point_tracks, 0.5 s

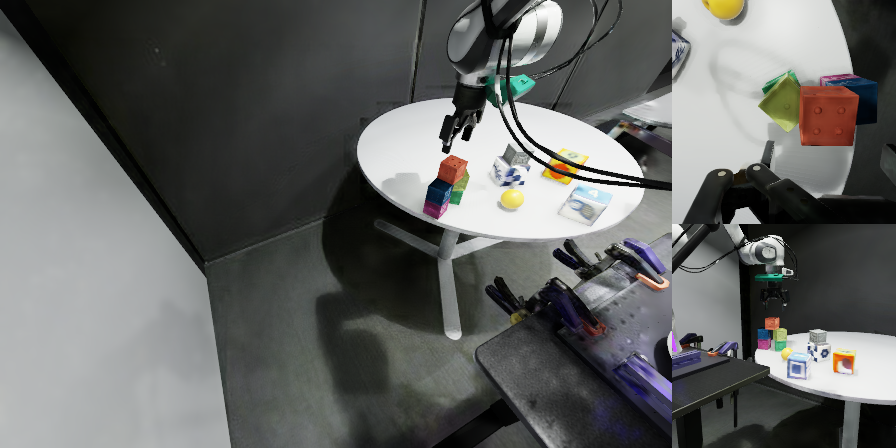R 326 -211 735, 6 70 71, -76 49 -42, 88. Camera 598, -7 -70 -71
0: (468.5, 101.9, 0.649)
1: (466.6, 139.8, 0.758)
2: (443.7, 154.4, 0.712)

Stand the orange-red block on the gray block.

0: (469.7, 103.9, 0.638)
1: (468.3, 141.7, 0.746)
2: (445.6, 157.4, 0.701)
